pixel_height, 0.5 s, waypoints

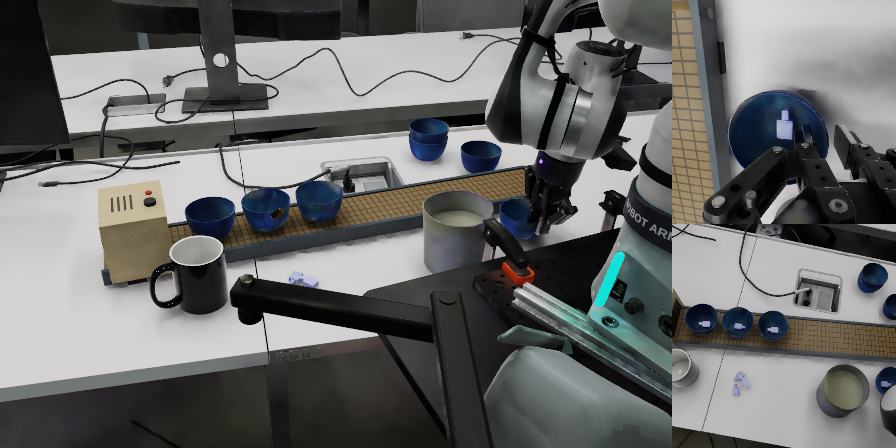R 358 620 967, -5 98 17, 30 18 -94, 25. Camera 667, 0 54 84, 100 0 0

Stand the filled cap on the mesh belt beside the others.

R538223051499500500501
